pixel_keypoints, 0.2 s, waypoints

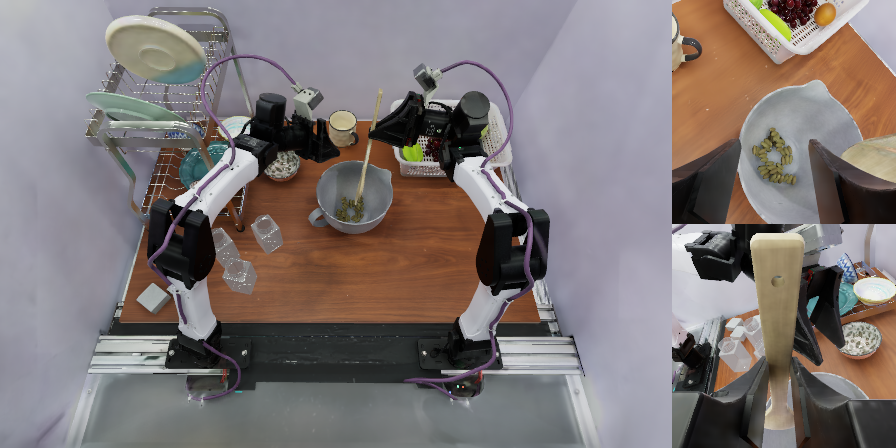R 85 -206 812, -99 -15 -1, 10 -67 74, 18. L -19 -194 937, 77 -24 59, 63 42 -65, 54. Camera 965, 1 -48 -88

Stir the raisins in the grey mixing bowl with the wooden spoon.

R594395538541389556543381536 L463393541507407558488385549
